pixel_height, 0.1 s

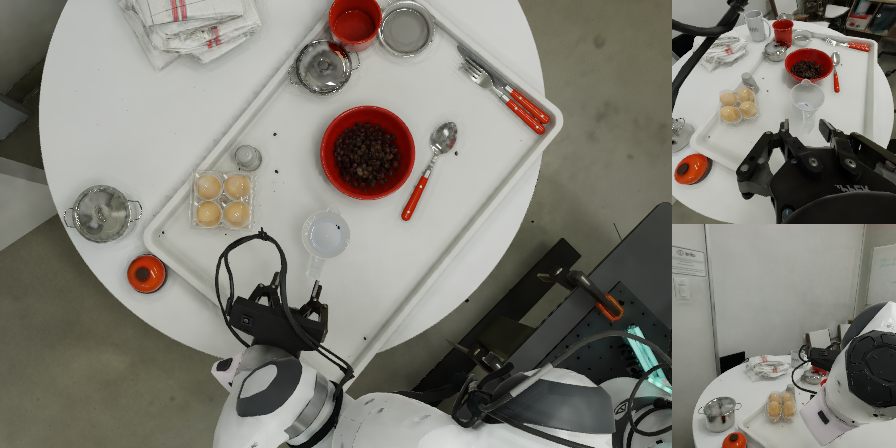R -60 1267 -45, 19 70 69, 95 3 -30, 53. Camera 1393, 0 100 4, 100 0 0

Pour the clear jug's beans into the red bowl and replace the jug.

R307289151497501497499
